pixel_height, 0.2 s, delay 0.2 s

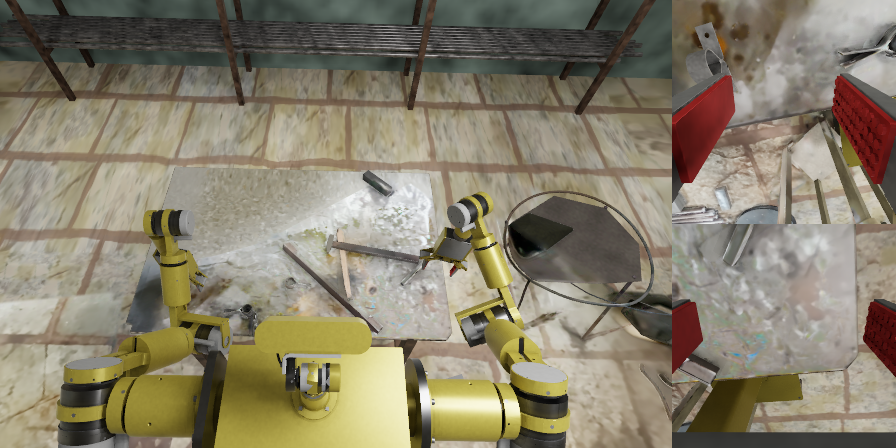R 349 1194 629, -12 99 -4, 97 11 -21, 83. L -432 1185 566, 0 100 0, 97 0 -24, 56. Camera 1363, 1 83 56, 100 -2 0

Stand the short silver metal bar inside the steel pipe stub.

R421267110489530510500 L191285178500500500502
